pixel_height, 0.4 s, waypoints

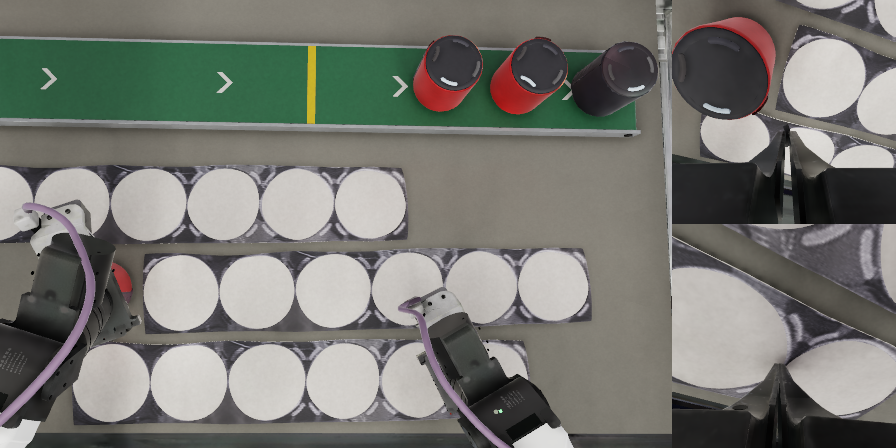R 202 862 -138, -5 99 14, 90 -2 44, 0. L -250 745 -29, -10 94 32, 95 -1 32, 5. Camera 878, 3 99 10, 100 -3 0

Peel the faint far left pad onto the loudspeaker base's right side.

R451377009500500502500 L092289150501528500495
